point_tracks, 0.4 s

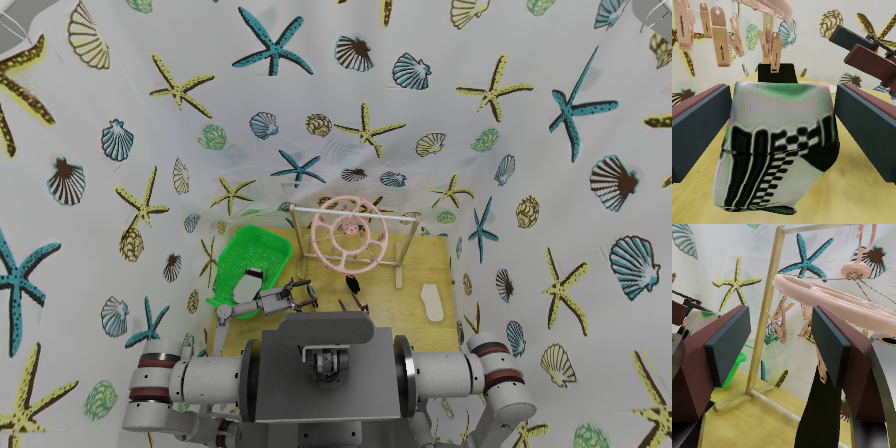R 40 271 1259, -49 -87 10, 87 -49 1, 45. L -86 247 1291, 93 -19 32, 33 79 -51, 69. Camera 1450, 1 -51 -86
0: (363.5, 328.7, 1.246)
1: (339.3, 303.3, 1.258)
2: (354.9, 294.6, 1.259)
10: (281.3, 298.9, 1.253)
11: (316.6, 301.5, 1.269)
12: (309.3, 280.1, 1.314)

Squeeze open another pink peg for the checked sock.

0: (363.5, 328.7, 1.246)
1: (339.1, 303.4, 1.258)
2: (355.1, 294.4, 1.259)
10: (274.9, 307.9, 1.262)
11: (309.5, 302.1, 1.283)
12: (299.1, 283.6, 1.320)
